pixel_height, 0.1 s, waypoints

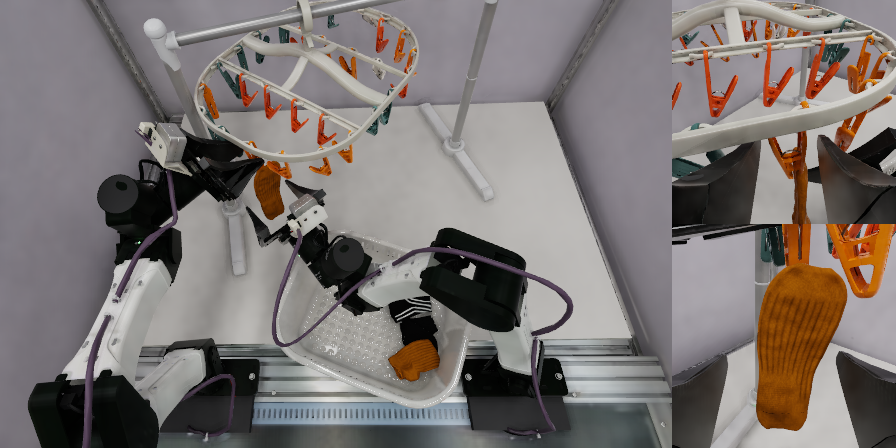R -149 606 401, -59 -37 71, 78 -4 63, 82. L -175 501 425, 77 -20 61, 62 -1 -78, 43. Camera 856, -4 87 49, 100 4 0

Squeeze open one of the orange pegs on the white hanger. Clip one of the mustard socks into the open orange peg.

R291215245492488493499 L239160351500500500501
